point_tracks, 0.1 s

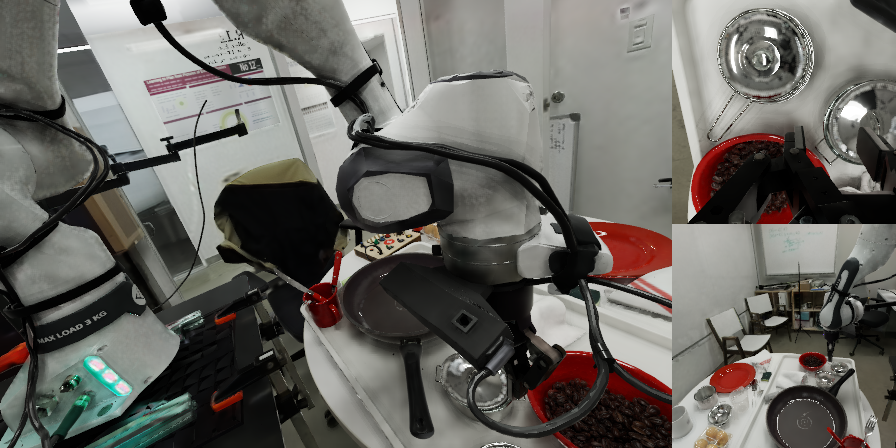R 203 188 342, 25 91 34, -38 -23 90, 44. Camera 472, -27 -90 -35
0: (492.3, 295.9, 0.301)
1: (523.4, 394.4, 0.314)
2: (476.5, 357.1, 0.371)

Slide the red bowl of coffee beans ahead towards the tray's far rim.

0: (505.1, 299.5, 0.298)
1: (537.3, 397.7, 0.311)
2: (487.6, 359.3, 0.368)
